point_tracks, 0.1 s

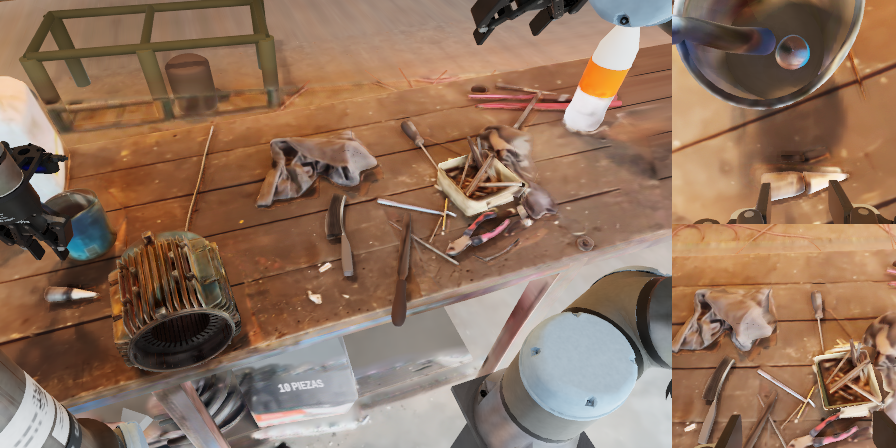R 237 -266 605, -16 21 96, 95 -22 20, 88. L -516 52 779, 0 67 74, 100 3 -3, 42. Camera 715, 0 -67 -74
0: (561.2, -32.1, 0.489)
1: (470.6, 40.2, 0.594)
2: (537.4, 29.9, 0.616)
10: (14.3, 206.1, 0.690)
11: (67.8, 253.2, 0.778)
12: (34.1, 252.1, 0.780)

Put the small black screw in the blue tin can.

10: (22.2, 216.4, 0.709)
11: (73.5, 261.3, 0.797)
12: (40.7, 260.2, 0.799)
